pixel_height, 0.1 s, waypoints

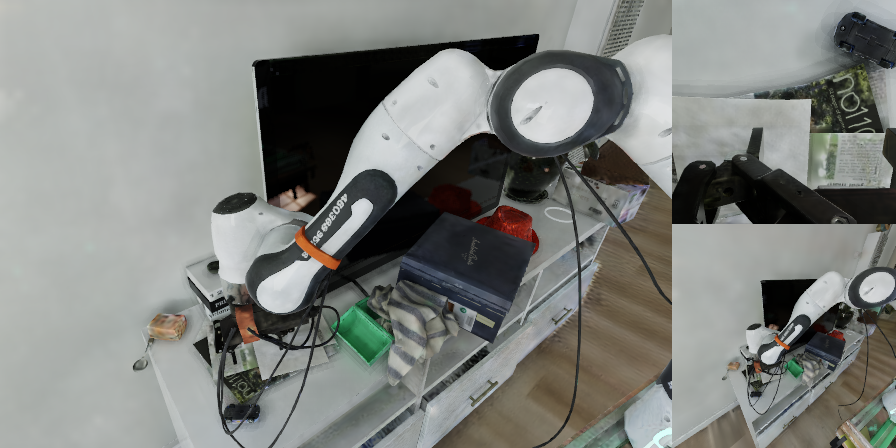R -141 634 521, 2 100 -1, -93 1 -37, 87. Camera 727, 1 53 85, 100 -2 0

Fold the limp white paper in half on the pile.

R253351094502502501500
